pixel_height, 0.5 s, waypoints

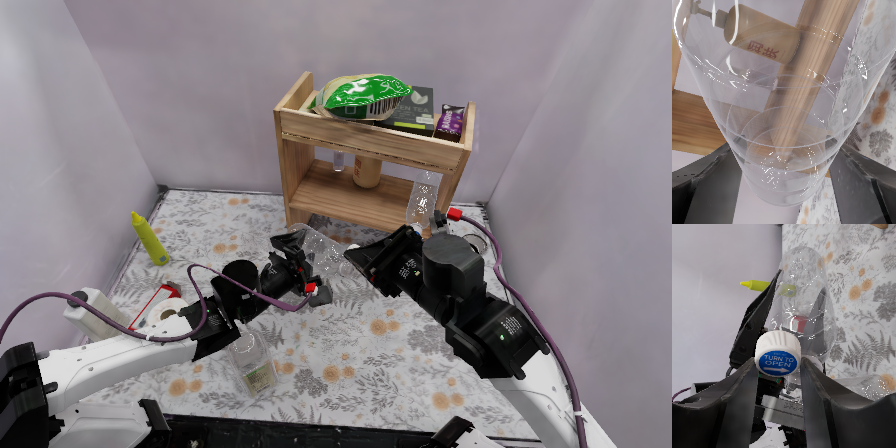R 53 485 350, -49 31 82, 51 86 -2, 29. L -37 570 435, 72 3 69, 27 91 -32, 54. Camera 866, 2 75 66, 100 -3 0

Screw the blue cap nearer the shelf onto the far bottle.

R354268352433537565471 L308246294499498500460
